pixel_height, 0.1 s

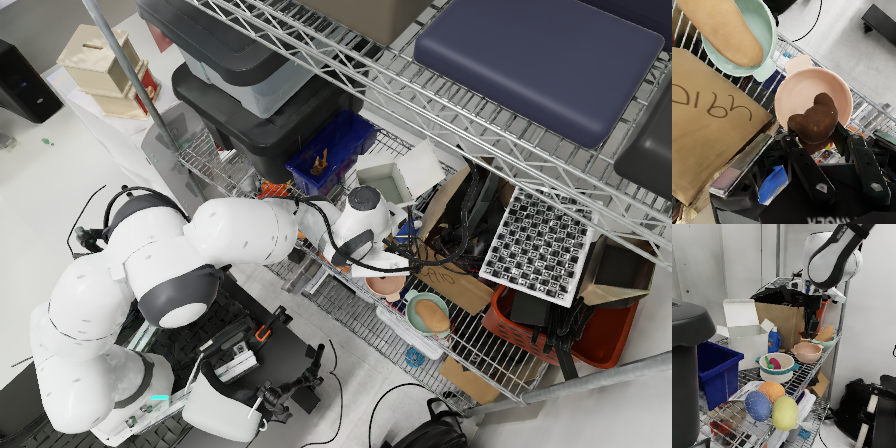R 111 1120 438, 20 98 -5, -98 20 3, 44. Camera 1251, -2 89 45, 100 2 0

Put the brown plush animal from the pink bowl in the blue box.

R382263135502498503460
